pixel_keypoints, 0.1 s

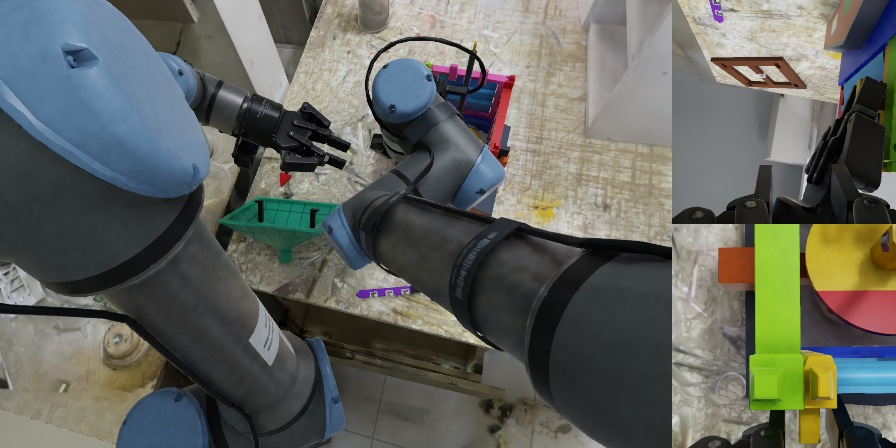R 140 -116 819, 20 14 97, 94 24 -23, 22. L 8 -117 738, 92 35 19, 21 -83 52, 32. Camera 885, -13 -40 -91

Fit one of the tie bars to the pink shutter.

R572375493564403493585409495 L439358500509381504502419501
